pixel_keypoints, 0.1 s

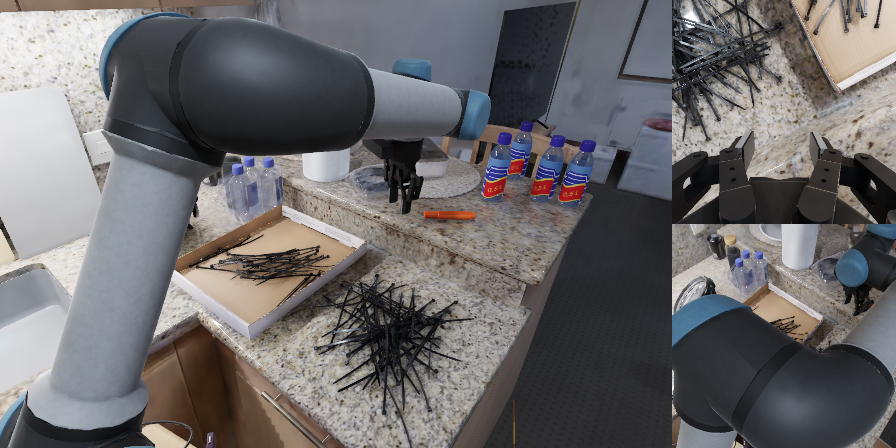R 146 -52 894, 0 85 52, -36 -49 80, 50. Camera 619, 0 -86 -51

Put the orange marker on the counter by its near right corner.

R598384531596465531587448526
